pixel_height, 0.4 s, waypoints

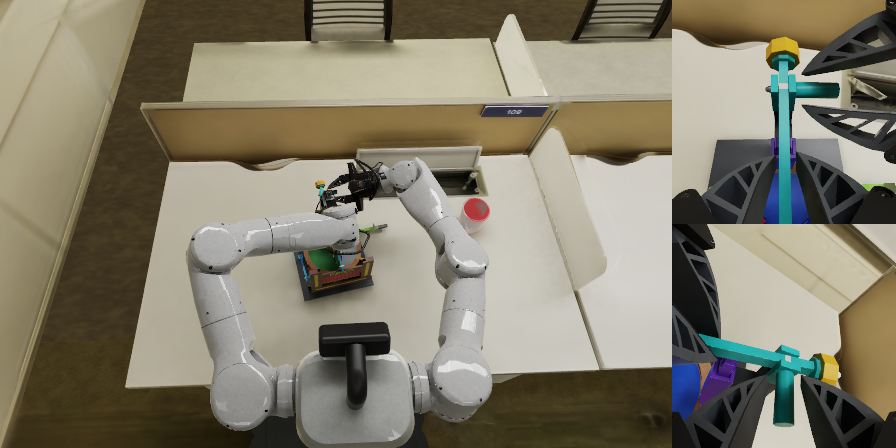R 1 1076 709, -86 50 7, -22 -51 83, 25. L -13 1084 643, -15 77 62, 97 -1 25, 25. Camera 1272, 1 87 48, 100 -1 0

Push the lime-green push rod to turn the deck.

R333192196500501500501 L328212188500500500501
